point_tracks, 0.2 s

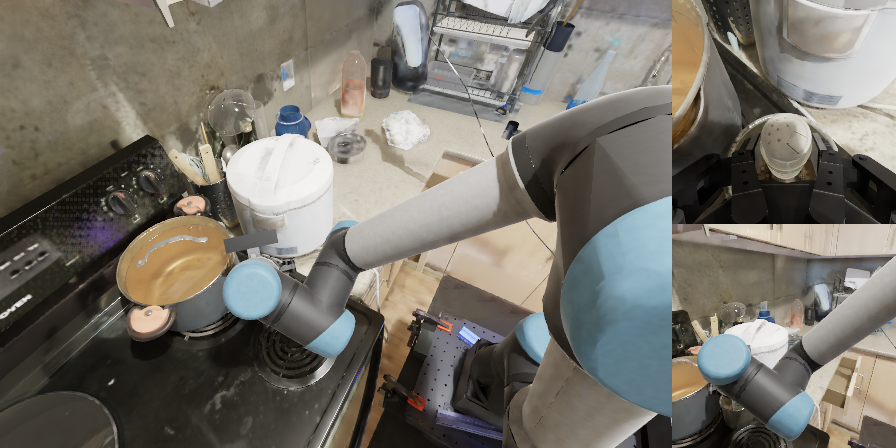R -159 100 704, -16 4 99, 96 -20 17, 42. Camera 885, 0 -66 -75
0: (260.4, 275.4, 0.586)
1: (250.1, 272.4, 0.699)
2: (278.3, 266.0, 0.709)

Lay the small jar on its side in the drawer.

0: (253.1, 256.3, 0.532)
1: (253.0, 253.9, 0.648)
2: (264.0, 251.6, 0.652)
